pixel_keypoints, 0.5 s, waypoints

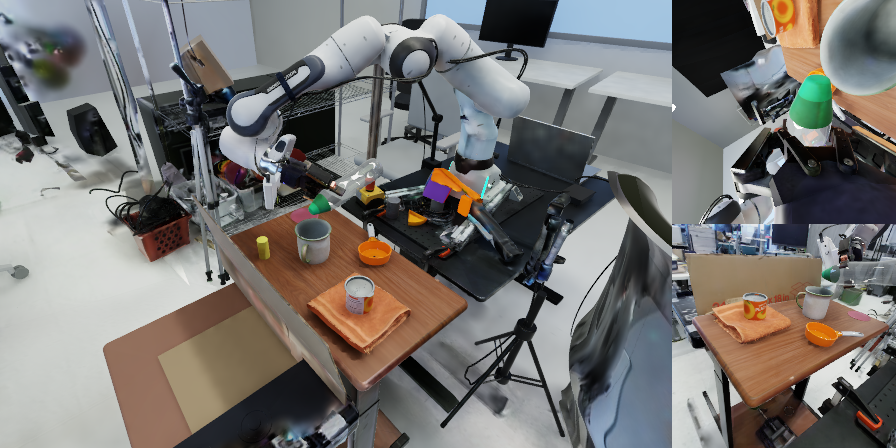R 9 -69 927, 89 46 -7, -13 38 91, 59. Camera 642, 0 -81 -58

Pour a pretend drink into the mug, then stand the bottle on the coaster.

R462415512500448537496460494
